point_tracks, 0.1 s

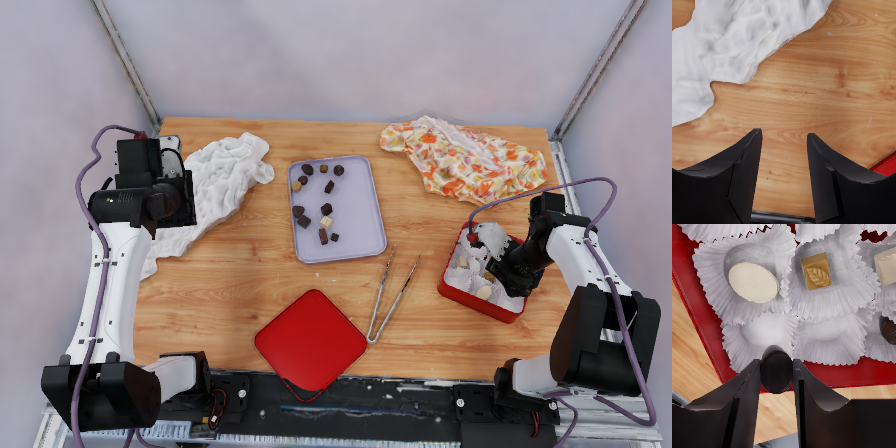R 375 133 968, -20 40 89, 55 -71 44, 24. L -297 -20 875, -4 -15 99, 100 -7 3, 32. Camera 976, -1 -52 -86
0: (545.8, 268.6, 0.861)
1: (507.5, 294.2, 0.959)
2: (515.1, 278.4, 0.978)
10: (161.2, 222.2, 0.756)
11: (195.7, 212.5, 0.875)
12: (168.7, 214.4, 0.874)

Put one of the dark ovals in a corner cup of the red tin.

0: (541.8, 270.5, 0.879)
1: (505.4, 297.7, 0.973)
2: (510.9, 286.2, 0.990)
10: (161.2, 222.2, 0.756)
11: (195.5, 212.4, 0.875)
12: (168.9, 214.3, 0.874)
